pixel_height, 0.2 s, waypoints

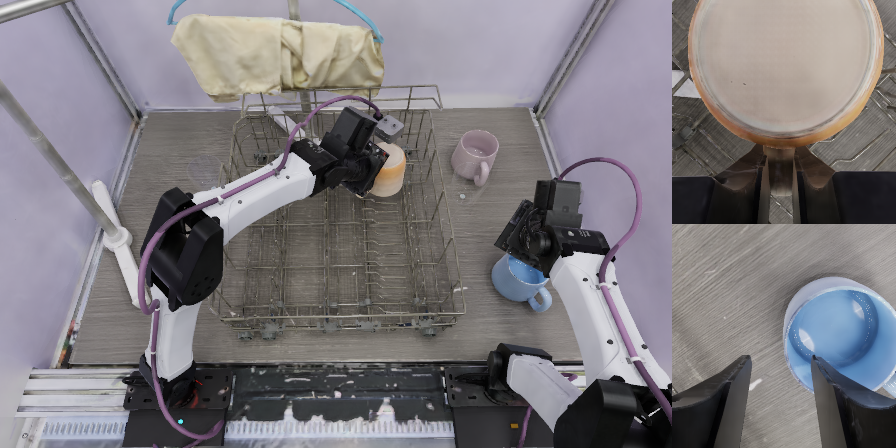R 350 730 360, 24 81 53, 84 10 -53, 43. L 59 712 513, 49 71 51, 72 1 -70, 13. Camera 856, -1 87 50, 100 1 0

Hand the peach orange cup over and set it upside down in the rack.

R512248097504499500501 L367191104502499499487
